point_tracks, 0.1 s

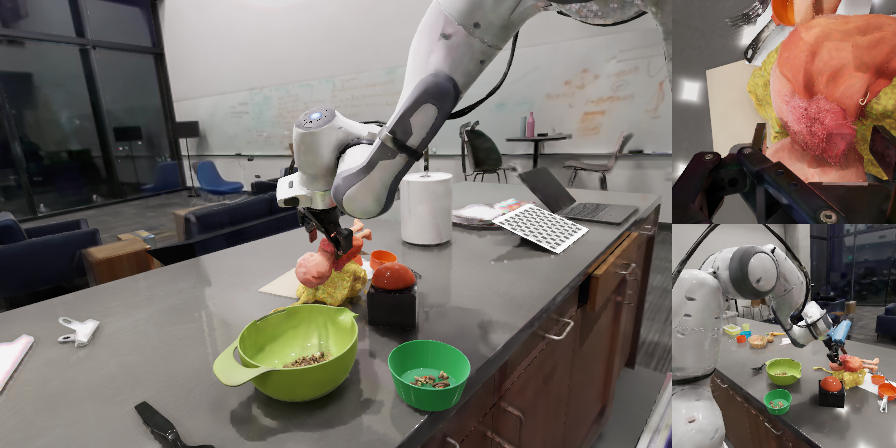R -23 56 878, 3 68 74, 75 47 -46, 77. Camera 401, -6 -96 -26
0: (323.3, 211.9, 0.790)
1: (311.0, 237.8, 0.901)
2: (341.8, 258.7, 0.856)

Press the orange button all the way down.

0: (329.8, 184.6, 0.750)
1: (319.7, 222.1, 0.849)
2: (345.5, 237.1, 0.809)
